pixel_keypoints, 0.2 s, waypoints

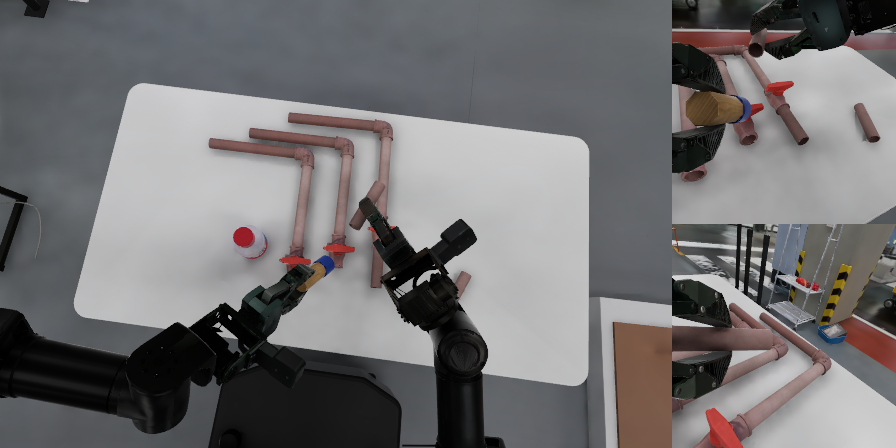R 66 -38 836, -32 -63 70, 49 52 70, 25. L -55 106 814, 55 -36 75, -27 78 57, 32. Camera 964, 0 -21 -98

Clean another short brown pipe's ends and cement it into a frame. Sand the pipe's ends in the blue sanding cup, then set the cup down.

R543530500514463496517471477 L431627511472577488472567508
